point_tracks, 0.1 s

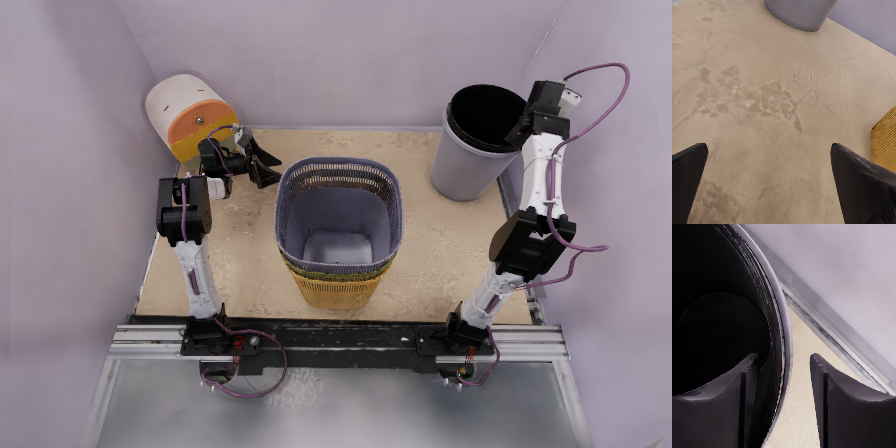R 499 -207 902, 54 -15 83, 70 64 -33, 38. L -171 -168 1036, 96 -21 15, 26 62 -74, 88. Camera 952, 1 -48 -88
0: (521.9, 143.5, 0.803)
1: (516.4, 139.3, 0.912)
2: (535.7, 151.6, 0.893)
10: (239.2, 175.8, 1.017)
11: (281.7, 177.5, 0.996)
12: (277.0, 159.6, 1.076)

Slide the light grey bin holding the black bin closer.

0: (521.3, 146.3, 0.813)
1: (521.7, 146.9, 0.917)
2: (528.3, 151.0, 0.910)
10: (239.2, 175.8, 1.017)
11: (281.7, 177.5, 0.996)
12: (277.0, 159.5, 1.076)
